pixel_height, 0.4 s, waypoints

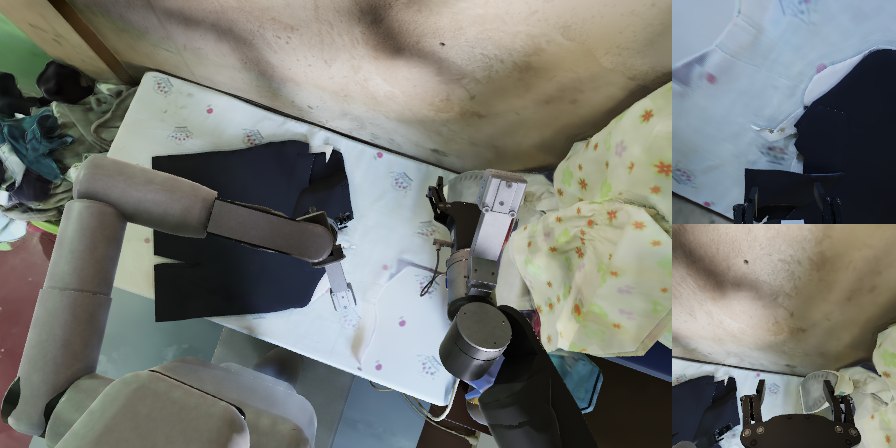R 195 657 169, 16 57 81, 98 2 -20, 70. L -20 979 175, 2 96 28, -96 10 -27, 70. Camera 1052, 0 98 18, 100 0 0

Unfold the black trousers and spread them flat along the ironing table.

L342229065499513504500
